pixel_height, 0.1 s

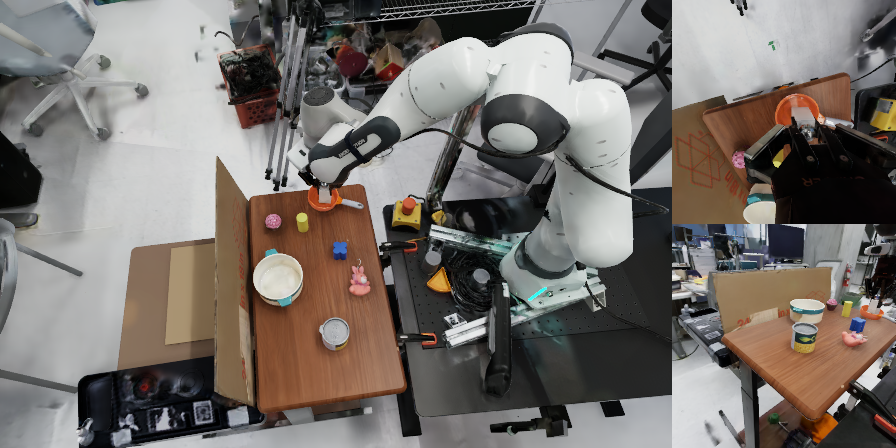R -29 989 698, 2 100 -2, 99 -2 -10, 30. Camera 1049, 0 86 51, 100 0 0

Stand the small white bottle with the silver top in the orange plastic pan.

R322191048502500502470
